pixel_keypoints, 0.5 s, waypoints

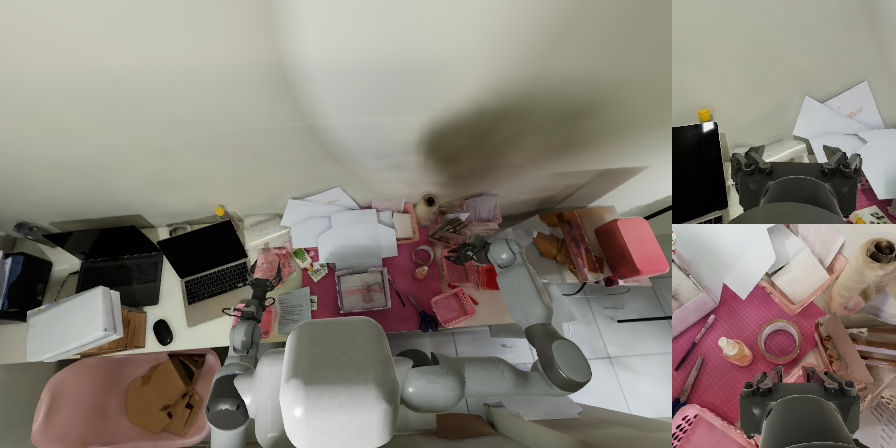R 459 127 1279, -29 12 95, 61 -74 28, 30. L -260 144 1191, 10 -79 60, 99 8 -6, 89. Camera 1364, -1 -38 -92

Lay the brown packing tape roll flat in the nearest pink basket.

R616542536599564524599543531
